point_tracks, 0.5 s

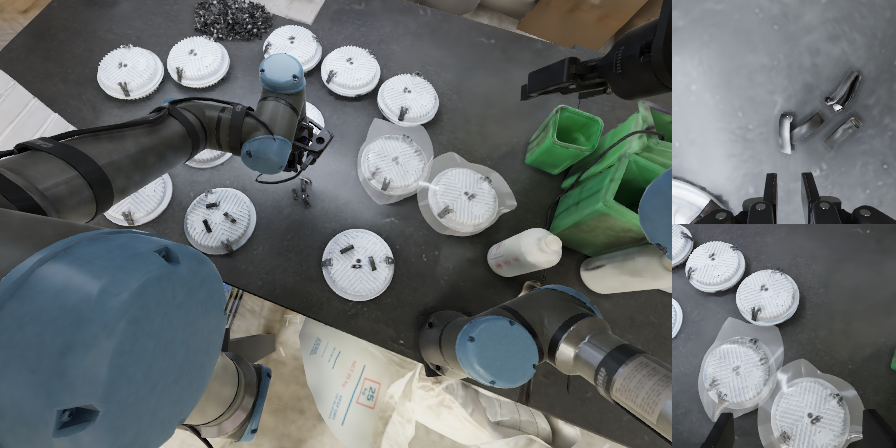R 323 -196 435, -7 -17 98, 100 -5 7, 88. L -107 -159 781, -4 32 95, -52 80 -30, 20. Camera 760, 4 -32 -95
0: (640.0, 63.6, 0.317)
1: (517.3, 93.8, 0.431)
2: (585.3, 92.5, 0.438)
10: (291.8, 138.1, 0.668)
11: (292.1, 170.5, 0.775)
12: (300.5, 159.5, 0.787)

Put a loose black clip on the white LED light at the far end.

10: (293.3, 143.5, 0.686)
11: (292.6, 175.5, 0.793)
12: (302.4, 162.5, 0.807)
